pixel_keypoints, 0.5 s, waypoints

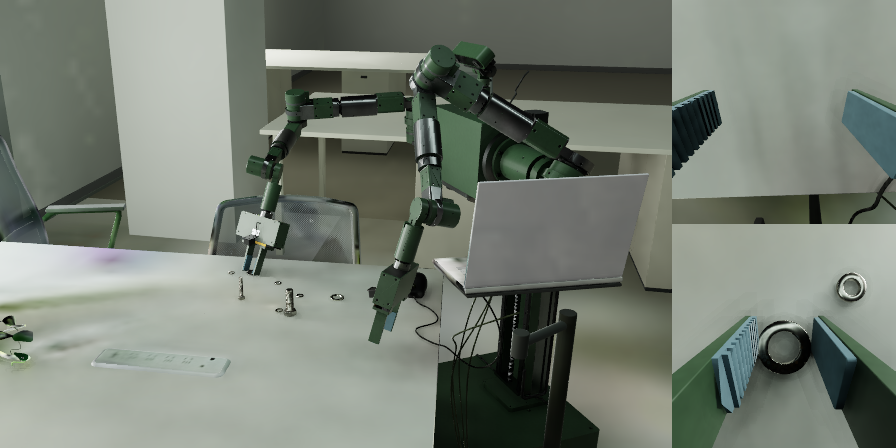R -239 126 2022, -27 96 2, -76 -22 61, 36. L 100 234 1567, -26 93 25, 36 -15 92, 86. Camera 827, 0 -94 -34

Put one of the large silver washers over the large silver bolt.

R427491495421555497411549494
